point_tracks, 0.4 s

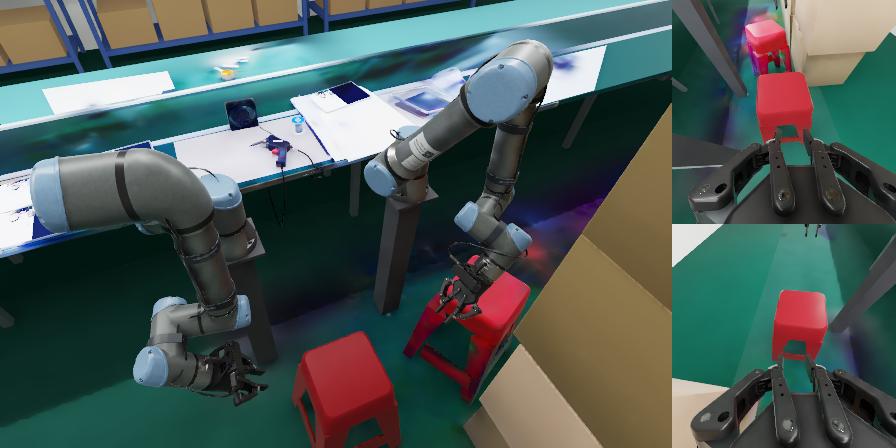R 314 265 1126, -56 76 33, -51 -63 59, 35. L -195 406 1006, 63 37 68, 30 69 -65, 35. Camera 1641, 0 -69 -72
0: (471.5, 285.7, 1.087)
1: (450.1, 322.1, 1.110)
2: (437.5, 307.8, 1.142)
10: (223.0, 375.3, 0.924)
11: (263.3, 390.2, 0.988)
12: (259.5, 369.8, 1.024)

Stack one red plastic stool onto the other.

0: (439.9, 314.4, 1.159)
1: (417.7, 346.3, 1.184)
2: (408.2, 331.5, 1.218)
10: (247.0, 390.2, 1.009)
11: (283.1, 400.6, 1.077)
12: (277.8, 382.1, 1.112)
